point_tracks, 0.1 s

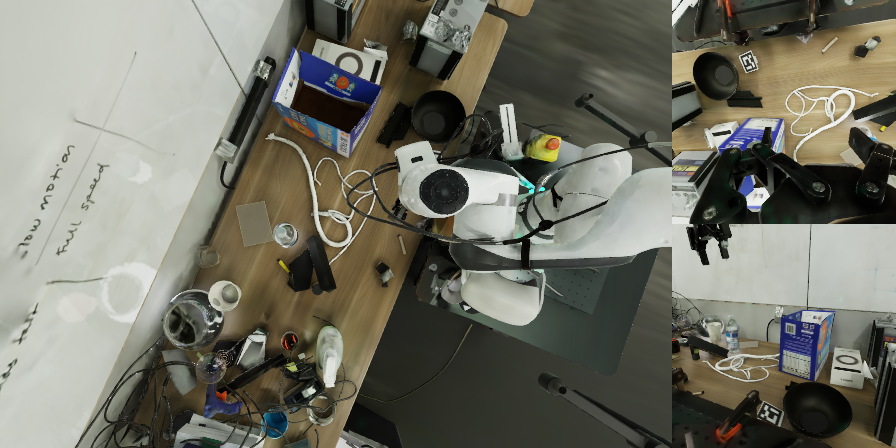R 159 -77 999, 0 -8 100, -50 86 7, 87. Camera 1407, 0 -8 -100
0: (416.3, 190.5, 0.880)
1: (418.8, 169.4, 0.996)
2: (394.4, 210.7, 1.003)

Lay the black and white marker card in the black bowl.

0: (411.7, 184.7, 0.944)
1: (418.8, 166.1, 1.058)
2: (387.5, 198.8, 1.068)
